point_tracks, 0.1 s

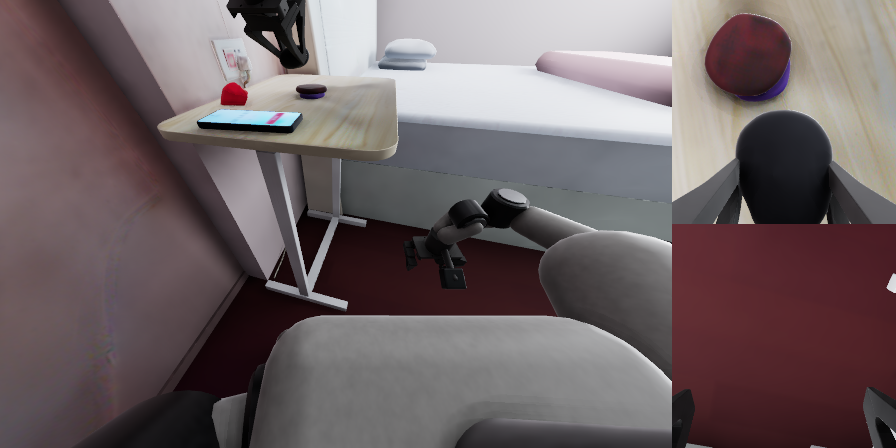R 248 119 523, 1 71 70, -100 0 2, 89. L -81 -312 347, 28 18 94, 87 38 -33, 41. Base. Camera 114, 0 -70 -72
0: (441.5, 238.2, 0.439)
1: (444.8, 266.7, 0.522)
2: (405.3, 266.7, 0.524)
10: (243.9, -45.0, 0.234)
11: (305.7, 56.0, 0.337)
12: (279.4, 53.4, 0.357)
base: (0.000, 0.000, 0.000)

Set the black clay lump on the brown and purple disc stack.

0: (441.5, 238.2, 0.439)
1: (444.9, 266.7, 0.522)
2: (405.2, 266.7, 0.524)
10: (250.6, -29.1, 0.260)
11: (305.6, 61.1, 0.361)
12: (283.5, 59.1, 0.382)
